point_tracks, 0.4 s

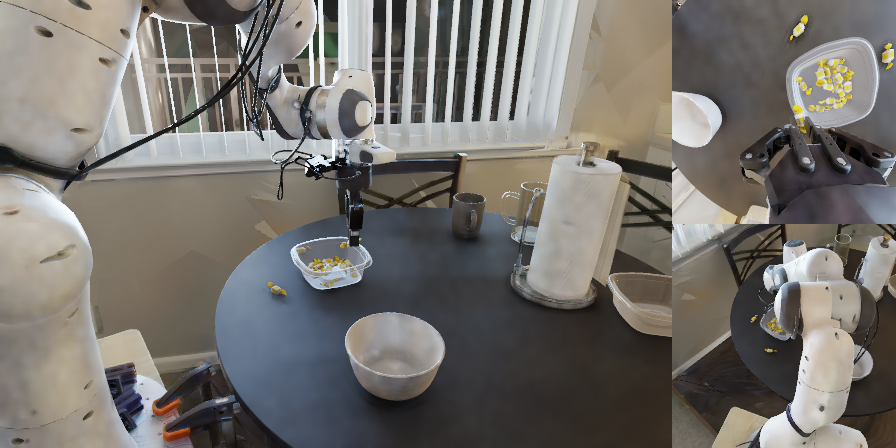R 38 33 989, 1 96 27, -6 -27 96, 21. Camera 541, 0 -92 -39
0: (353.8, 184.5, 0.957)
1: (354.6, 241.9, 0.969)
2: (352.7, 236.3, 1.009)

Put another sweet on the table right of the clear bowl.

0: (368.9, 209.5, 0.933)
1: (368.0, 266.4, 0.954)
2: (367.3, 263.1, 0.973)
